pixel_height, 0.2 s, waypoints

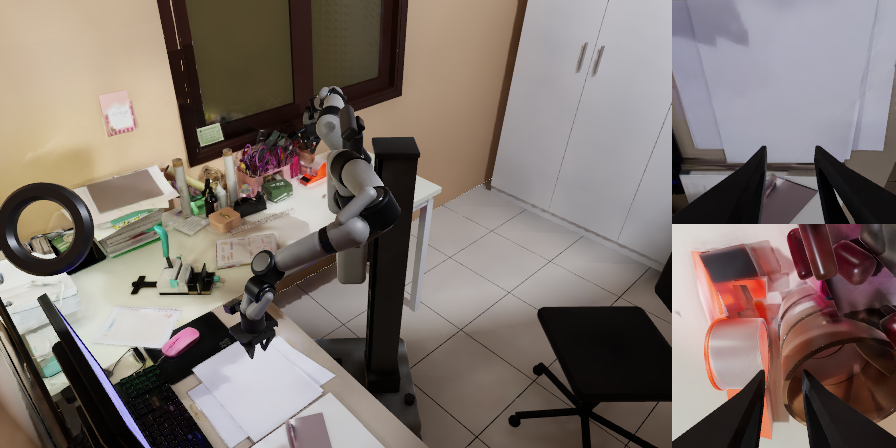R -112 987 2027, 1 100 0, -58 0 81, 28. L -199 971 855, 0 100 0, 75 0 67, 35. Base. Camera 1111, 0 56 83, 100 0 0

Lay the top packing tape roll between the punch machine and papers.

R311151121500500500502 L257351140500500500501 B500500500
